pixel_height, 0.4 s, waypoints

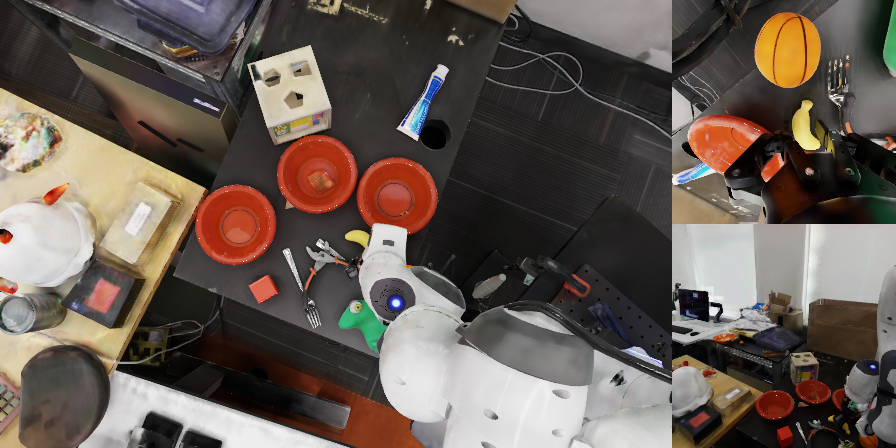R 86 1113 63, 0 96 27, -83 15 -54, 44. Camera 1144, 1 99 11, 100 -1 0

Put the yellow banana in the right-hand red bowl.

R371248021501501501497
